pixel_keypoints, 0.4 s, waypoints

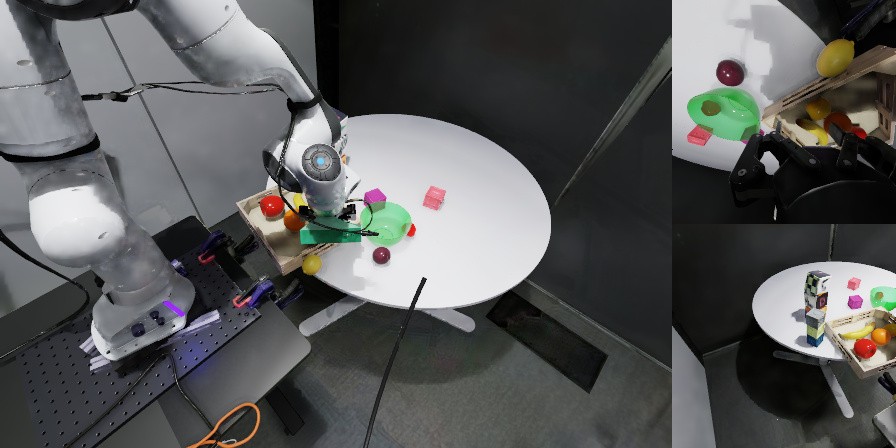R -20 -5 865, 1 30 95, -100 3 0, 83. Camera 758, 0 -67 -75

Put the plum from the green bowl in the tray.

R544508469558538461523529475
